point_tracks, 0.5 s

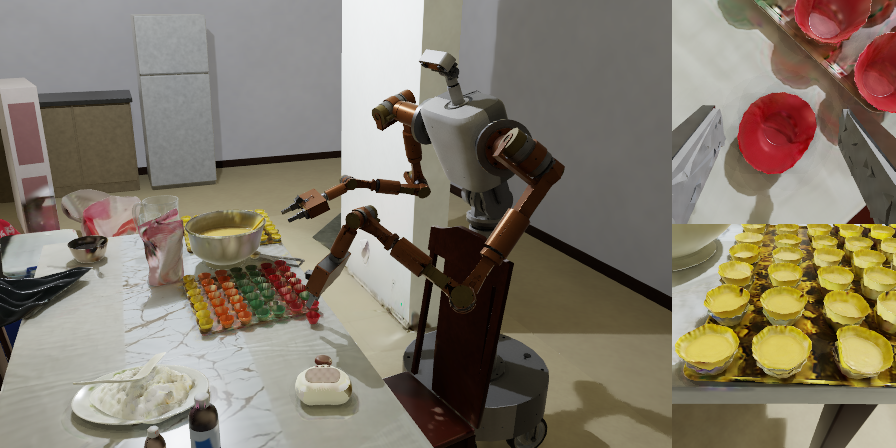R -187 -33 2341, -88 44 -17, -34 -34 88, 84. L -64 214 1699, -40 79 46, 39 -31 87, 40. Camera 857, 0 -94 -34
0: (315.3, 201.9, 2.361)
1: (291.6, 219.9, 2.296)
2: (284.4, 211.0, 2.387)
10: (330.2, 267.4, 1.644)
11: (317.8, 295.3, 1.725)
12: (308.9, 304.2, 1.673)

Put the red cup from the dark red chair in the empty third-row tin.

0: (315.3, 202.0, 2.364)
1: (291.6, 219.9, 2.298)
2: (284.5, 211.1, 2.389)
10: (330.4, 268.7, 1.645)
11: (318.7, 295.8, 1.731)
12: (308.4, 306.3, 1.669)
